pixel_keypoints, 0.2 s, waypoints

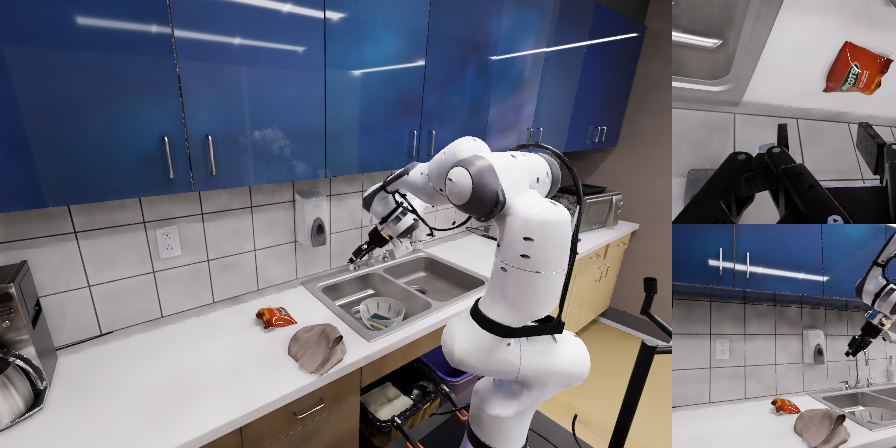R 73 127 1189, -57 62 54, -57 17 -80, 54. Camera 758, 0 -95 -30

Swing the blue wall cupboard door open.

R535502439515526442505532446
